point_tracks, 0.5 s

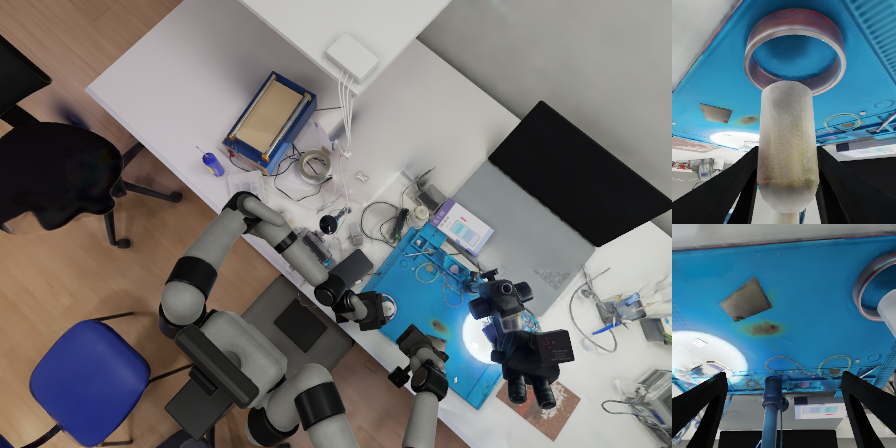R 235 322 1233, 21 -3 98, -74 -66 14, 79. L 139 244 1303, 61 9 79, -14 -96 22, 40. Camera 1433, 0 -21 -98
0: (421.4, 356.9, 1.116)
1: (436.7, 355.8, 1.226)
2: (408.7, 330.3, 1.240)
10: (360.7, 311.8, 1.208)
11: (382.7, 298.7, 1.310)
12: (386.2, 319.8, 1.296)

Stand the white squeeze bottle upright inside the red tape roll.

0: (421.4, 356.9, 1.116)
1: (436.9, 355.8, 1.226)
2: (408.7, 330.3, 1.240)
10: (359.9, 309.9, 1.242)
11: (381.6, 298.2, 1.342)
12: (384.5, 316.7, 1.331)
